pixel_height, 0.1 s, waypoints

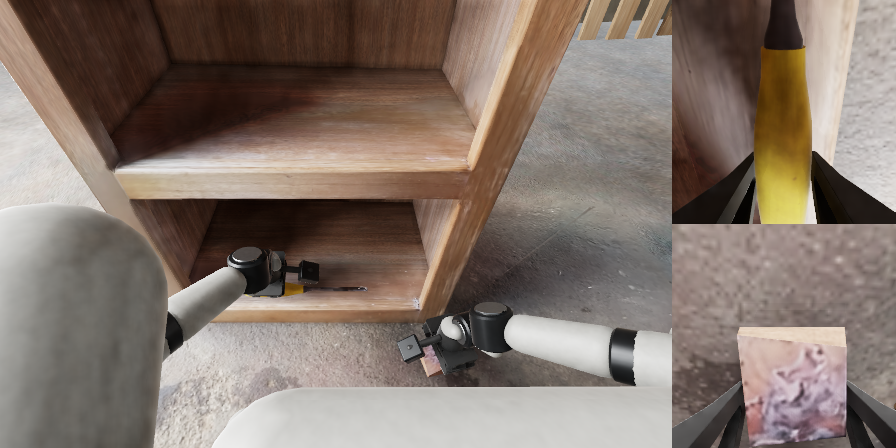R 231 726 305, 0 100 0, -26 0 97, 60. L -145 665 441, 0 98 20, 0 20 -98, 33. Base. Camera 770, 0 71 70, 100 0 0

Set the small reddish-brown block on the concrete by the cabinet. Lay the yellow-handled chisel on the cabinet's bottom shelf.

R440358038500499500459 L276275110501497500467 B500500500
